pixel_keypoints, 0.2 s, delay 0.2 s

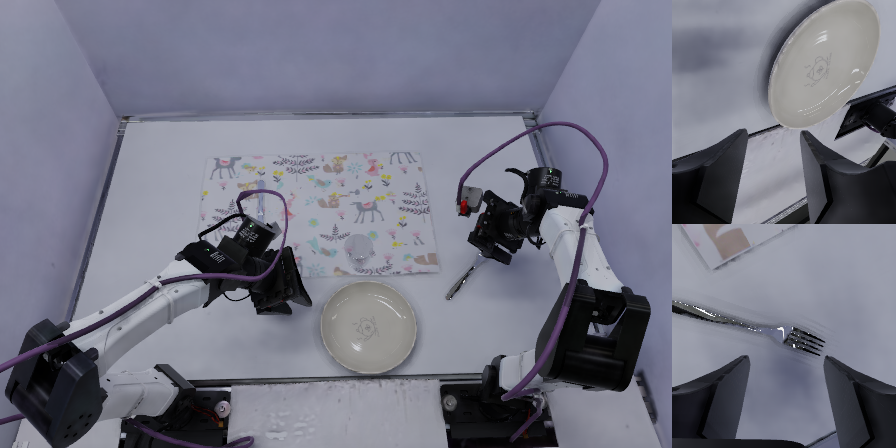R 321 32 971, -37 13 92, 40 -87 29, 60. L -76 152 891, 50 28 82, 84 -40 -37, 46. Camera 949, 1 -52 -85

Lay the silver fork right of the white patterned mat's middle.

R691509517645558501647510509 L428622481489627466460649475
